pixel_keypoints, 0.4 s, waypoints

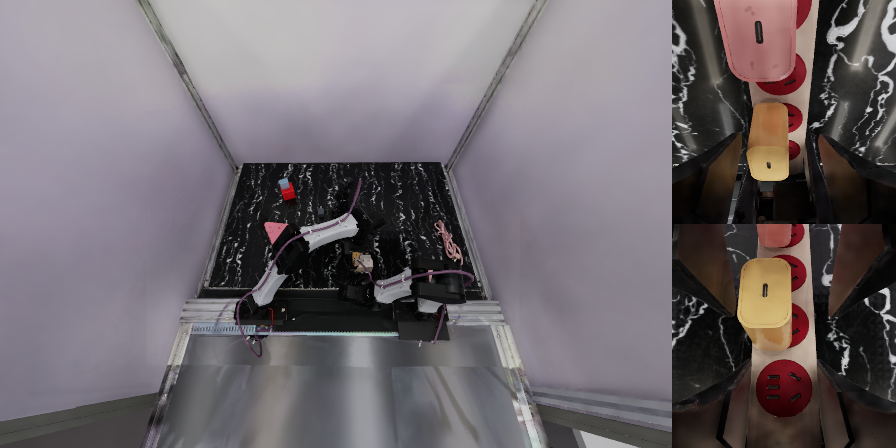R 96 181 981, -4 -63 78, 100 -5 1, 46. L 91 124 967, 3 40 92, 100 -4 -2, 62. Camera 964, -2 -50 -86

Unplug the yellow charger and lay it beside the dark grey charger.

R526600500521564500526564500 L523533505531547505508549501
